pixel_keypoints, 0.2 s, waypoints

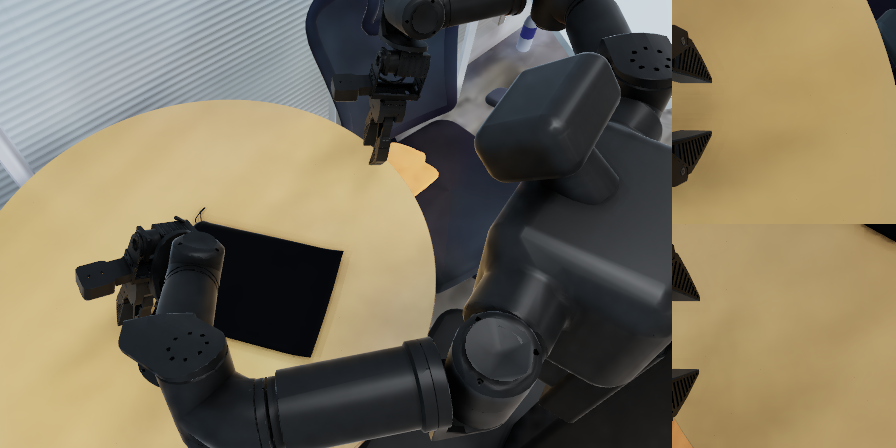R 82 -161 1207, -15 58 80, -17 -81 56, 55. L -379 194 992, -37 71 59, -54 -69 48, 39. Camera 1008, 0 -57 -82

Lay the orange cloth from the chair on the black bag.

R558329504547408503543368506 L306610473292647482303691478
